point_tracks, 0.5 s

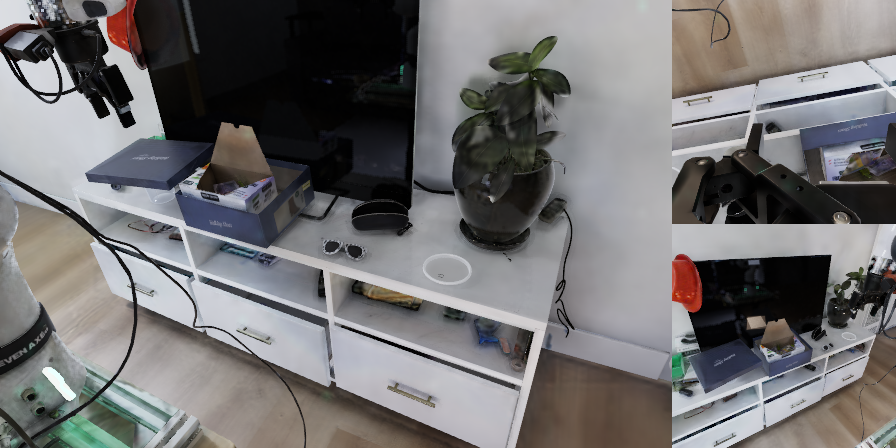R -390 -183 798, 13 78 61, -77 -31 56, 87. Camera 722, -7 -84 -54
0: (84.9, 53.3, 0.724)
1: (132.2, 127.3, 0.768)
2: (102.6, 116.2, 0.828)

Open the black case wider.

0: (118.5, 61.6, 0.752)
1: (160.8, 133.3, 0.794)
2: (134.4, 119.9, 0.859)
